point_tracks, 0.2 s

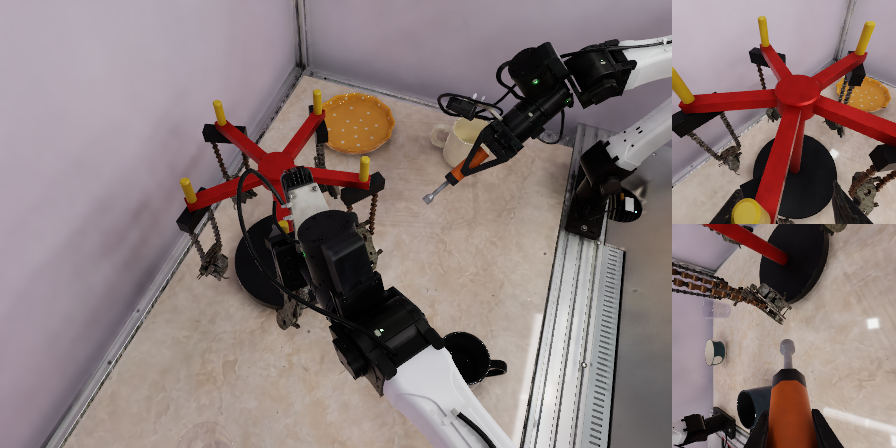R 232 -98 865, -70 64 31, 29 -15 95, 24. L -52 2 669, -38 -47 80, 91 -33 24, 55. Camera 885, 0 -55 -83
0: (524.7, 119.5, 0.828)
1: (468.2, 168.7, 0.844)
2: (469.0, 167.7, 0.886)
10: (330.4, 273.6, 0.573)
11: (323.1, 216.2, 0.678)
12: (271.6, 234.3, 0.660)

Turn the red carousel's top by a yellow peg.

0: (524.6, 119.4, 0.828)
1: (468.4, 168.3, 0.856)
2: (468.8, 167.8, 0.874)
10: (376.6, 254.4, 0.584)
11: (355.0, 199.9, 0.686)
12: (307.6, 222.0, 0.667)
